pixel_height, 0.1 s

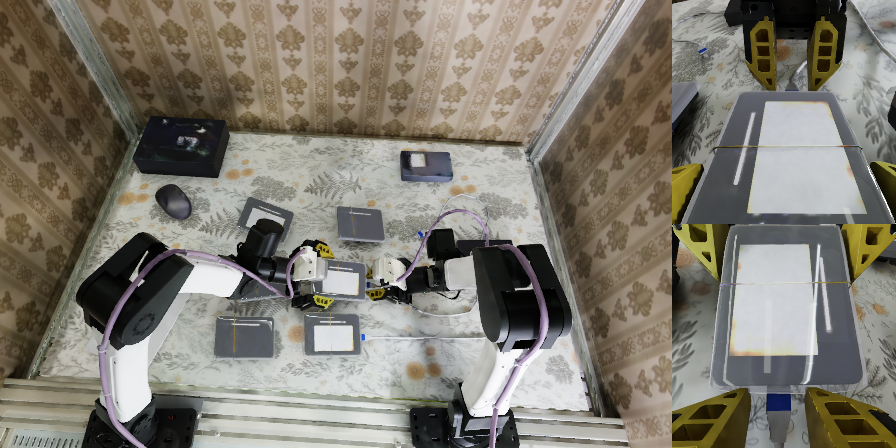R 90 855 374, -86 49 12, 3 -18 98, 30. L -5 835 380, 89 45 5, -3 15 -99, 92. Camera 884, 1 85 53, 100 -1 0

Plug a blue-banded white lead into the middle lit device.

R371284029499501499501 L329278050500500500501
